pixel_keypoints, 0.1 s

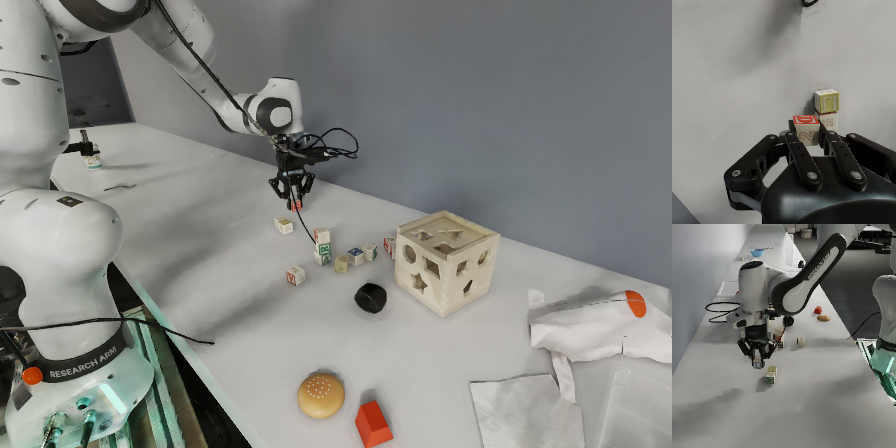R -124 -59 983, 2 89 46, -88 24 -41, 30. Camera 460, -4 -89 -46

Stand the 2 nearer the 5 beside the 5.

R440412509449468502443470513
